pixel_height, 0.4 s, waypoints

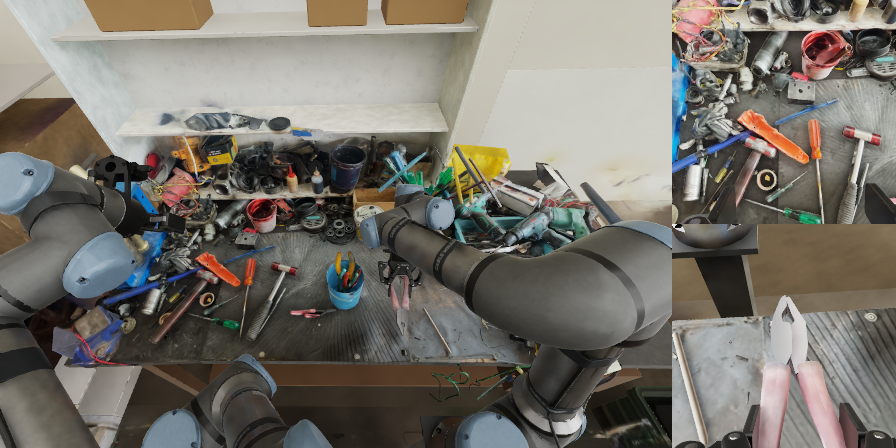R 170 818 416, -7 79 -61, -100 -2 9, 57. L -395 502 416, -1 88 47, 100 0 1, 87. Camera 923, -2 76 65, 100 2 0

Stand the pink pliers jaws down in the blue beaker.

R381279202566491505459
